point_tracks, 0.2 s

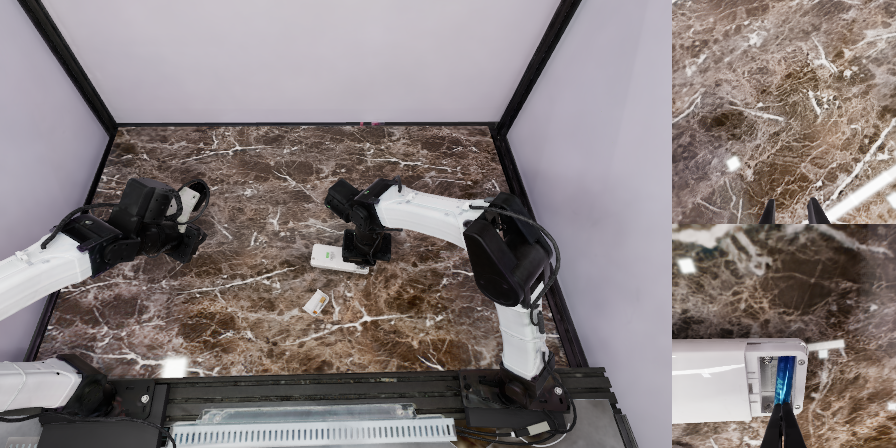R 63 89 894, -2 52 85, 100 9 -3, 0. L -284 24 803, 25 0 97, 88 42 -23, 21. Camera 838, 2 -52 -85
0: (368.3, 236.8, 0.792)
1: (359.1, 262.3, 0.894)
2: (367.8, 263.1, 0.893)
10: (157.5, 238.0, 0.687)
11: (206.0, 239.9, 0.798)
12: (190.4, 231.6, 0.807)

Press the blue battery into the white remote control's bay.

0: (367.9, 241.2, 0.806)
1: (359.0, 265.7, 0.909)
2: (367.5, 266.5, 0.908)
10: (157.5, 237.9, 0.687)
11: (205.9, 239.8, 0.798)
12: (190.4, 231.6, 0.807)
